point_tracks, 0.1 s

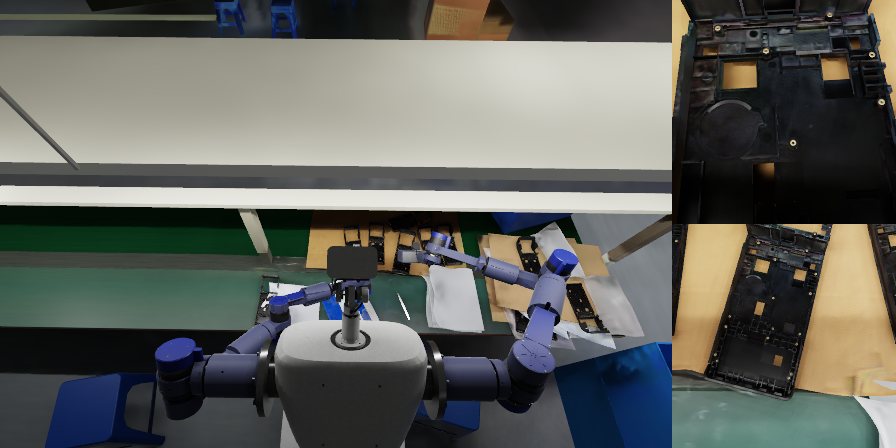R 324 134 1388, 0 6 100, 100 2 0, 81. L 90 138 1527, -5 -15 99, 100 -5 4, 75. Camera 1398, 0 -52 -85
0: (419.5, 256.7, 1.268)
1: (400.5, 255.4, 1.388)
2: (424.3, 255.9, 1.388)
10: (358.2, 260.0, 1.408)
11: (365.4, 252.9, 1.528)
12: (345.2, 254.1, 1.525)

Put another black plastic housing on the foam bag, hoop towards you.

0: (419.5, 256.8, 1.268)
1: (400.3, 255.4, 1.388)
2: (424.4, 255.9, 1.388)
10: (358.3, 258.8, 1.398)
11: (361.3, 251.9, 1.517)
12: (349.7, 252.6, 1.515)
